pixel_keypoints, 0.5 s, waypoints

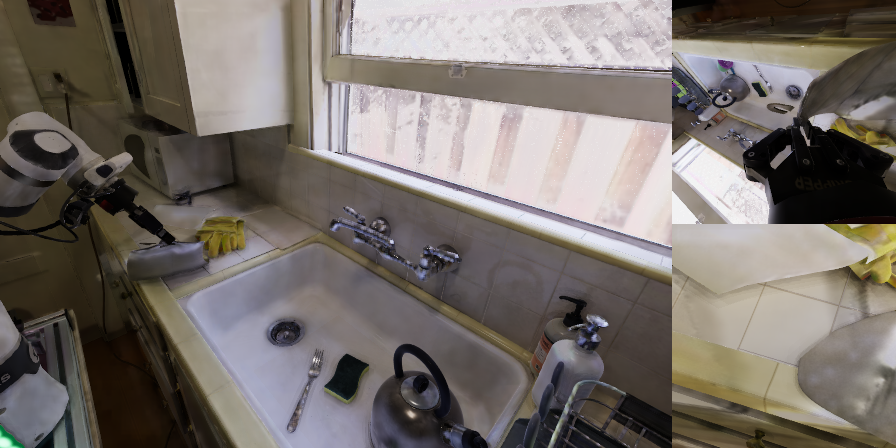R -403 35 777, 61 69 39, -56 2 83, 9. Camera 559, 2 -88 -47

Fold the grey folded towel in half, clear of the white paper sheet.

R288471490332525489331525481
